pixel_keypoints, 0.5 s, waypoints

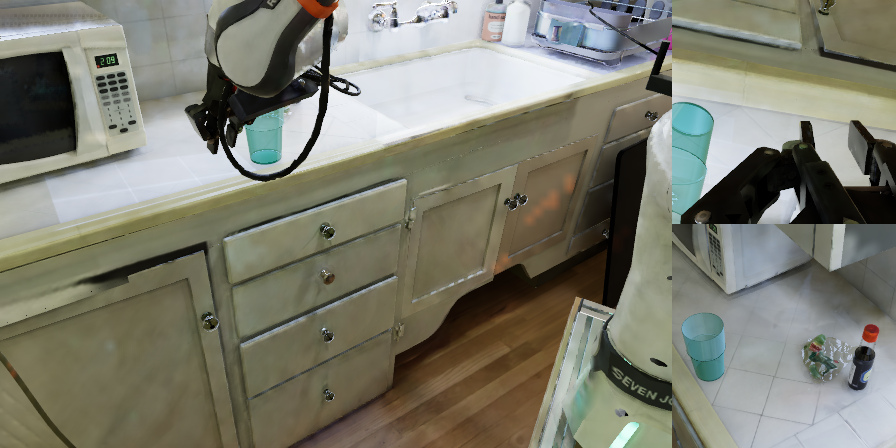R -187 -134 828, -29 60 75, -70 40 -59, 32. Camera 484, 0 -83 -56

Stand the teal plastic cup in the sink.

R404193554419279551393285572
